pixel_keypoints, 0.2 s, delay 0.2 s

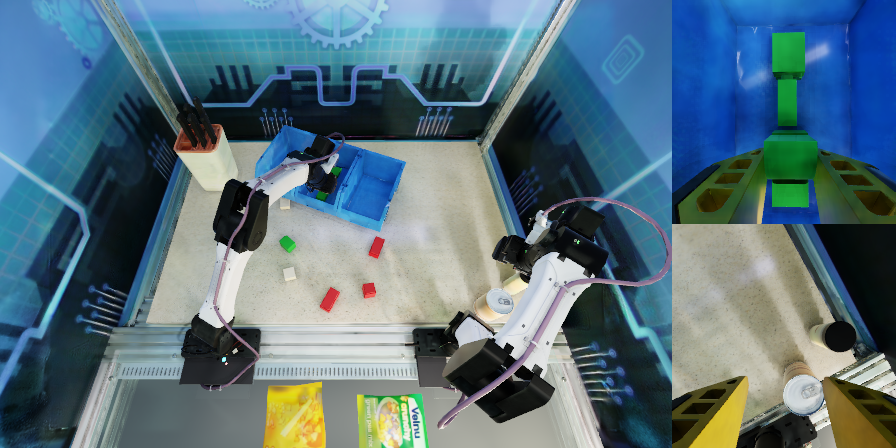R 430 87 700, 20 15 97, 87 43 -24, 61. L -38 -134 998, 17 8 98, 92 34 -19, 31. Camera 847, 0 -50 -87

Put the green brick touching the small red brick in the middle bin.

R701551500662544499693564501 L481429500498446499480437501
